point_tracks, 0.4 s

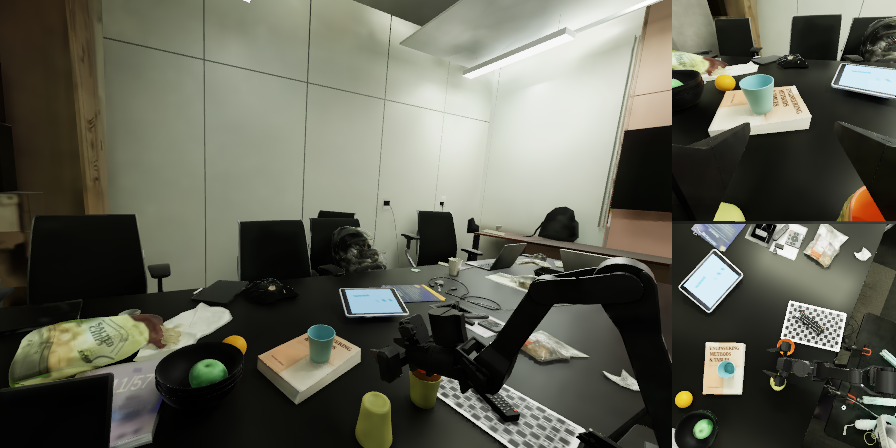R 124 305 672, -62 16 77, 78 -4 63, 86. Camera 518, 6 -99 -13
0: (428.6, 357.6, 0.580)
1: (371.4, 354.4, 0.639)
2: (399.5, 340.3, 0.705)

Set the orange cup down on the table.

0: (485.3, 382.0, 0.528)
1: (418.6, 372.9, 0.599)
2: (447.9, 358.4, 0.657)
